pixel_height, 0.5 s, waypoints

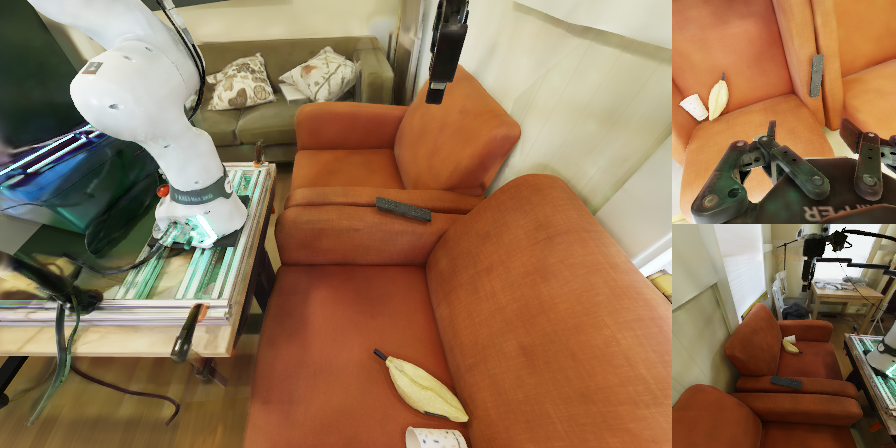R 138 159 417, 4 98 17, 24 -17 96, 74. Camera 816, -3 74 68, 100 3 0

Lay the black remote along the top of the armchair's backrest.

R429144486488495516499
